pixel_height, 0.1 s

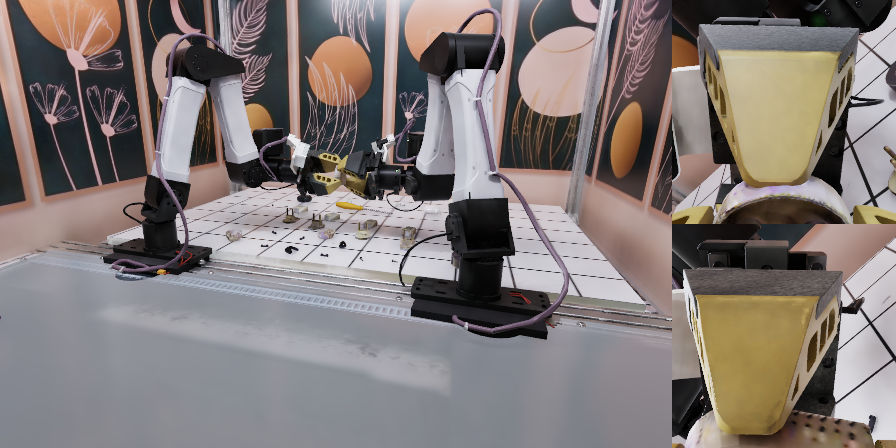R 20 144 901, -94 0 34, 24 69 68, 53. L 6 142 899, 94 0 -33, -24 71 -67, 36. Camera 295, 0 28 96, 100 0 0

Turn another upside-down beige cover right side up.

R344175151499499500460 L339174153500500500464
